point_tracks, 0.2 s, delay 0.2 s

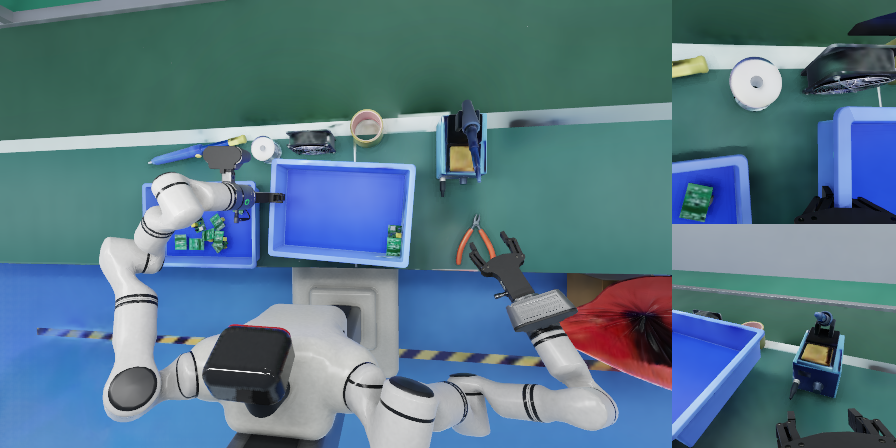R 341 43 709, -20 -76 62, 92 -37 -15, 62. L -149 -71 847, 40 -8 92, 92 9 -39, 6. Camera 933, -16 3 -99
0: (519.4, 291.6, 0.635)
1: (471.2, 250.1, 0.715)
2: (507.8, 236.9, 0.703)
10: (251.0, 197.2, 0.738)
11: (284.0, 197.5, 0.842)
12: (275.7, 196.9, 0.852)

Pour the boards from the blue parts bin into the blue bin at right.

10: (207.7, 185.5, 0.686)
11: (246.5, 181.9, 0.792)
12: (239.9, 180.4, 0.798)
